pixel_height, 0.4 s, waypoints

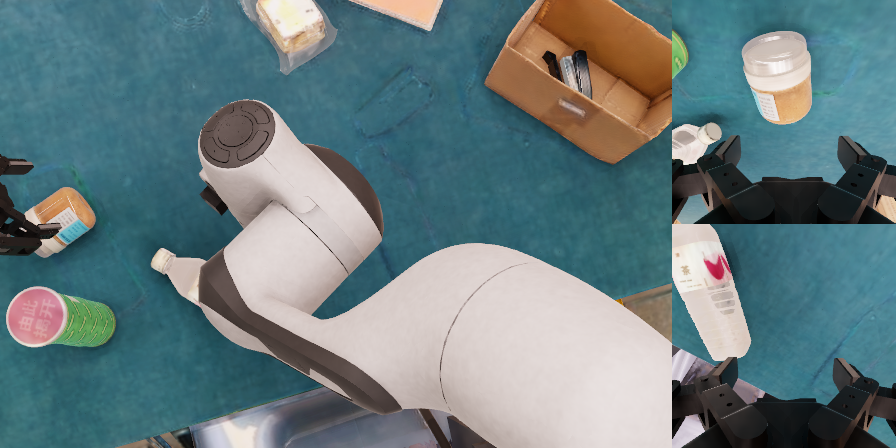R -40 933 132, 14 98 -17, 66 4 75, 85. L -387 958 203, 45 87 21, -47 2 88, 85. Camera 1077, 0 98 17, 100 0 0

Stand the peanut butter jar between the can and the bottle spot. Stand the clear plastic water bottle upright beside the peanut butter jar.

R260269125504488498501 L039207124493491518501
